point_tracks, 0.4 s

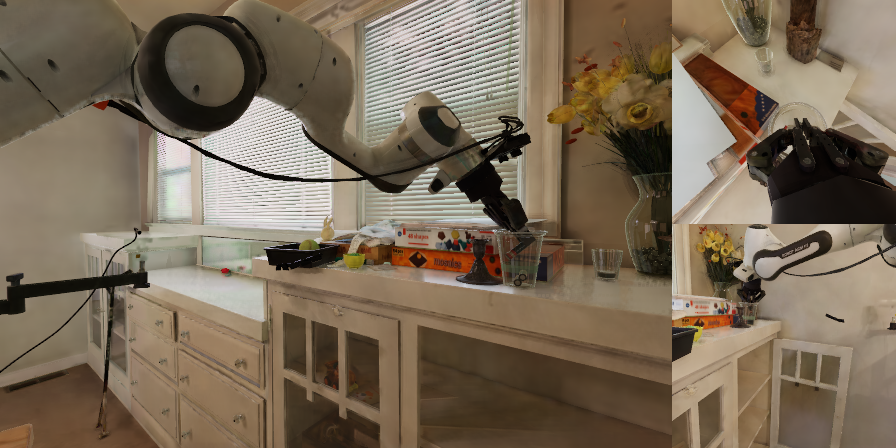R 370 27 642, 61 79 -6, -12 1 -99, 13. Camera 152, -1 -100 -4
0: (485.5, 189.8, 0.649)
1: (521.1, 237.1, 0.658)
2: (528.8, 238.1, 0.625)

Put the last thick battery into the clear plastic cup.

0: (485.5, 189.8, 0.649)
1: (519.4, 236.9, 0.665)
2: (530.7, 238.3, 0.618)
